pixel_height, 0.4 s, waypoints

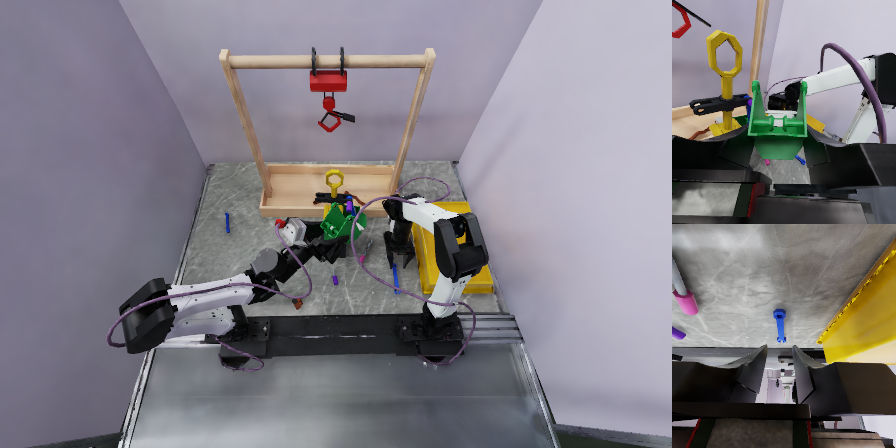R 215 908 397, 0 97 -23, 100 0 2, 41. L 0 661 387, 72 -29 63, 57 -27 -77, 70. Camera 968, 0 85 53, 100 0 0

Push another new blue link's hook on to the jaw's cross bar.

R397264059500499500501 L336231305500500501458
